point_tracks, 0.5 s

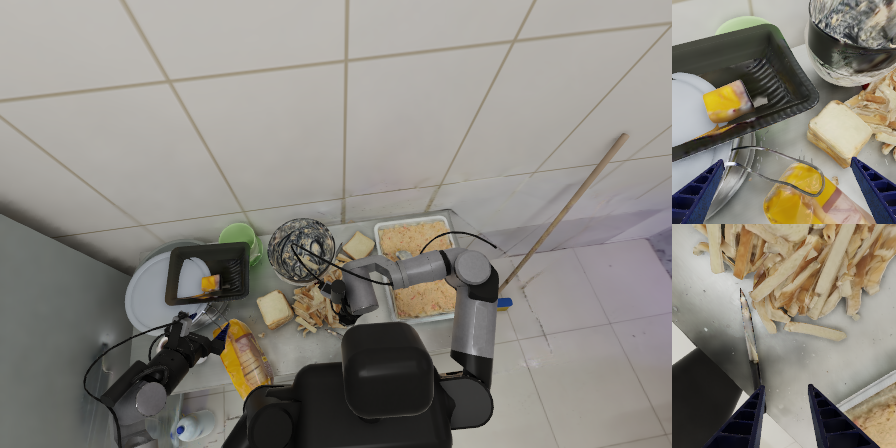R 54 283 1071, -7 45 89, 50 -76 42, 36. L -364 280 982, 26 -45 86, 95 25 -16, 103. Camera 1244, -1 -42 -91
0: (357.9, 304.4, 0.964)
1: (348.7, 321.1, 1.059)
2: (357.2, 305.8, 1.083)
10: (183.9, 352.6, 0.880)
11: (229.8, 327.0, 0.972)
12: (191.8, 314.4, 0.992)

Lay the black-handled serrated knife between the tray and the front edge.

0: (362.8, 320.8, 0.983)
1: (354.0, 336.2, 1.078)
2: (362.1, 320.6, 1.102)
